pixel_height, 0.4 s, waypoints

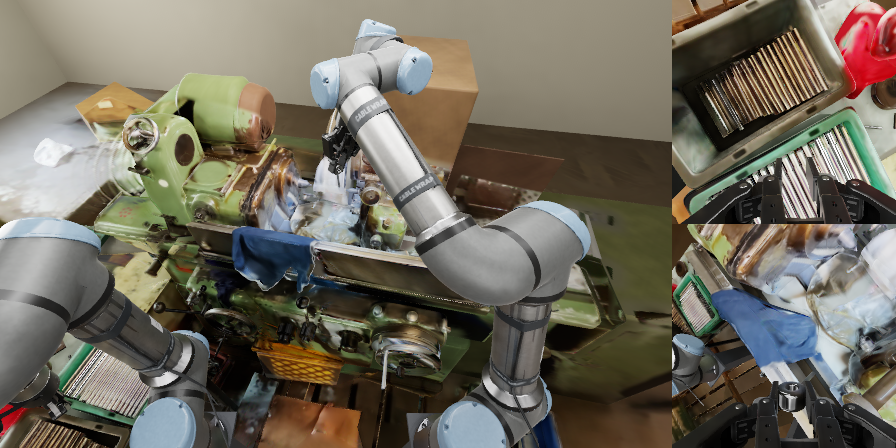R 4 494 653, -26 94 -22, 72 34 60, 29. L -676 874 199, -20 98 1, -75 -16 64, 27. Camera 1114, 0 74 68, 100 -1 0

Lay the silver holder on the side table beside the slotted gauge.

R336167620502500500471 L092331323502564528499
